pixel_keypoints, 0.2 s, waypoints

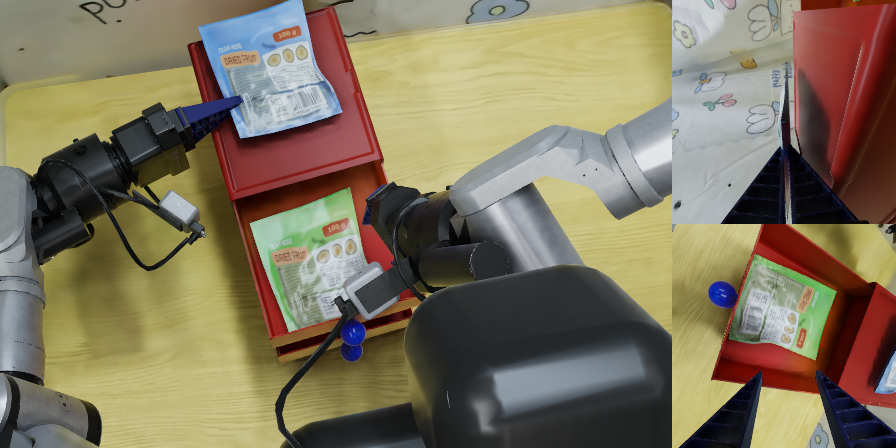R 52 20 1036, -39 11 92, -58 -80 -15, 55. L -117 -140 1092, 89 -43 18, -6 27 96, 6. Camera 1266, 0 -27 -96

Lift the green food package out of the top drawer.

R586498497564562498528471505 L310392507402337506403327512
